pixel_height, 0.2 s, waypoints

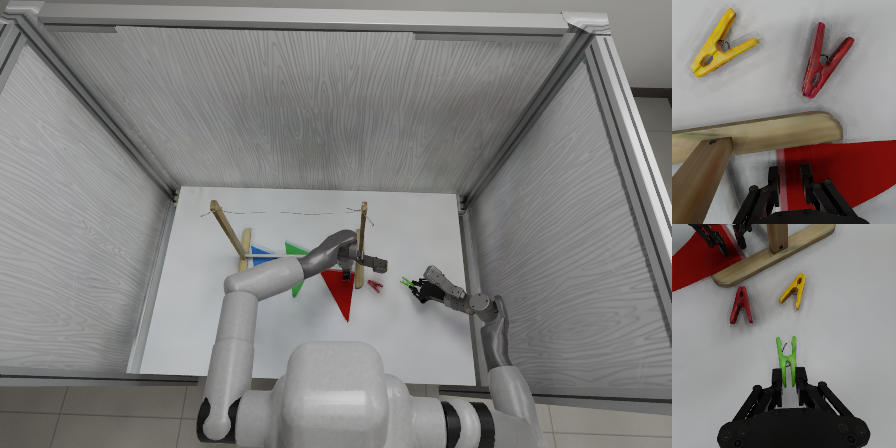R 260 1255 313, -64 64 43, 56 0 83, 13. L 43 1297 369, 9 100 -1, -12 0 -99, 21. Camera 1317, 0 92 40, 100 0 0

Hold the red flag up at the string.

R413286062500500500488 L350273019500502500499
